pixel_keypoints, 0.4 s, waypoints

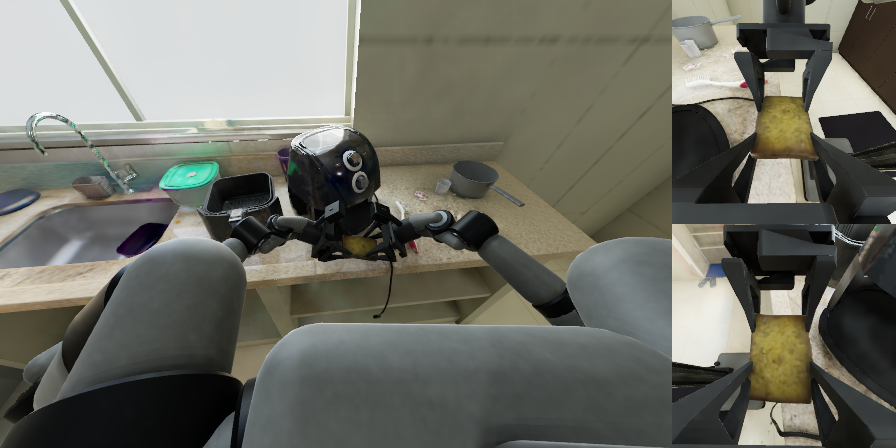R 82 62 562, -79 41 45, 3 -71 70, 60. L 34 58 558, 88 34 33, -1 71 -70, 58. Base. Camera 545, 1 -70 -71

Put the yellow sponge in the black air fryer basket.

R573508499532559483529516508 L471509503513540528512524476 B500500500
